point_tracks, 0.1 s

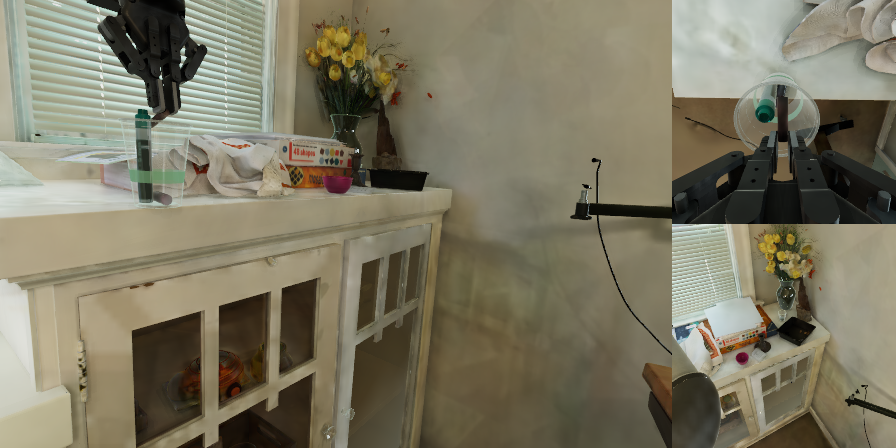R -216 -159 471, 10 99 5, 61 -10 79, 10. Camera 466, 6 -98 -17
0: (152.6, -0.7, 0.465)
1: (152.3, 95.4, 0.460)
2: (175.2, 99.3, 0.483)

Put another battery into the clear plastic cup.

0: (151.6, 22.8, 0.467)
1: (155.1, 119.2, 0.465)
2: (170.9, 121.1, 0.481)
